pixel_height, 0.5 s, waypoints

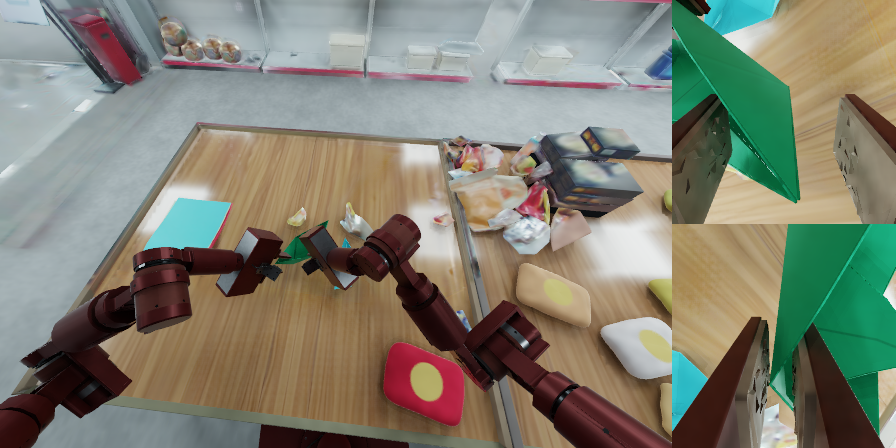R -52 561 251, -39 82 42, -56 -57 60, 7. L -134 551 225, 43 84 34, -51 53 -67, 36. Base. Head 0 58. Camera 744, 1 85 53, 100 -1 0

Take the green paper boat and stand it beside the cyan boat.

R314255184500500500498 L282263193500500500476 E500499
